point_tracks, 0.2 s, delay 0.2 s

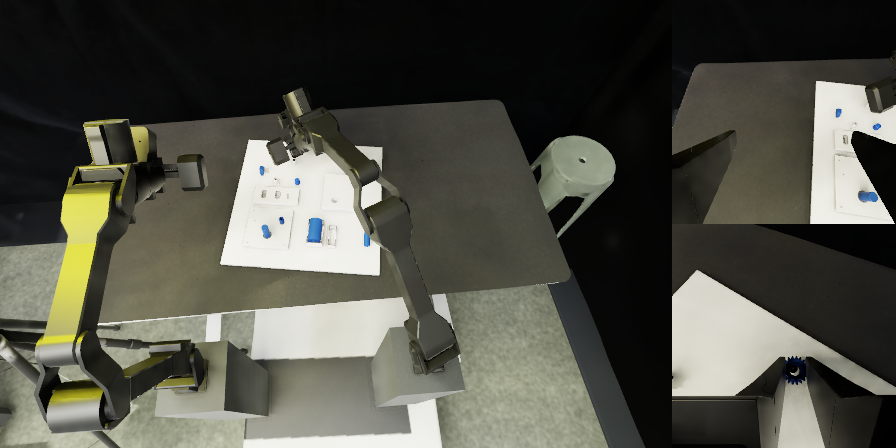R -99 -215 1035, -27 -8 96, 88 -42 21, 12. L -328 -111 739, -4 -35 93, 100 -5 3, 86. Camera 865, 0 -47 -88
0: (308.2, 138.7, 0.920)
1: (294.1, 146.8, 1.032)
2: (304.7, 142.3, 1.039)
10: (139.1, 182.2, 0.626)
11: (194.0, 165.3, 0.740)
12: (138.5, 167.7, 0.737)

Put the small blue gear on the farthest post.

0: (308.3, 140.6, 0.927)
1: (296.2, 147.6, 1.040)
2: (302.8, 144.8, 1.045)
10: (139.1, 182.2, 0.626)
11: (194.0, 165.2, 0.740)
12: (138.5, 167.7, 0.737)
